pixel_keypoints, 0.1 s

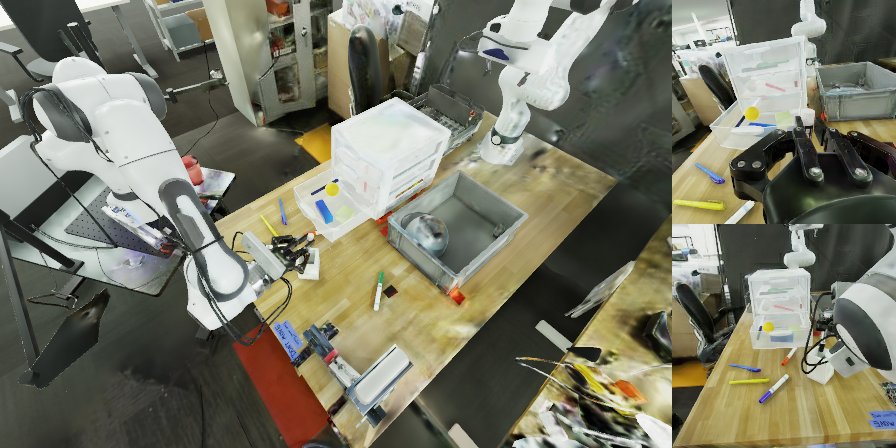R -82 48 851, 67 -49 55, 70 66 -27, 17. Camera 924, 0 -59 -81

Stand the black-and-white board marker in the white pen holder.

R441572539470534533474541538
